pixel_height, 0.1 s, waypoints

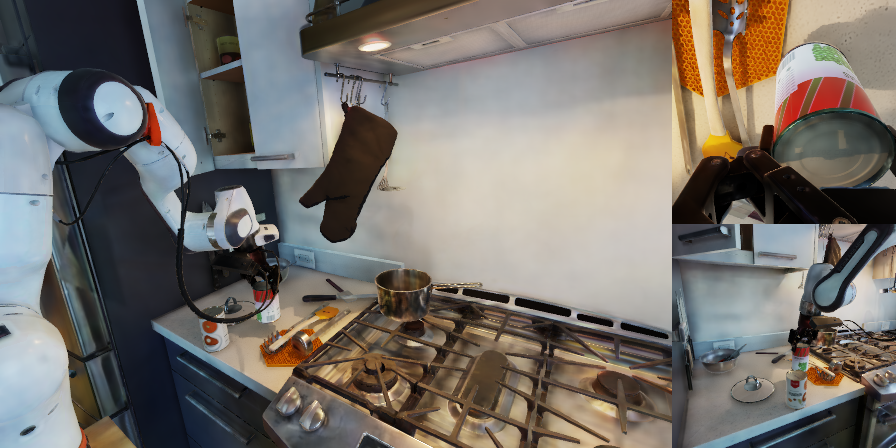R -254 428 927, 10 97 23, -88 -2 47, 76. Camera 573, -2 25 97, 100 9 0

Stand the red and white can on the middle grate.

R274280189498500497460
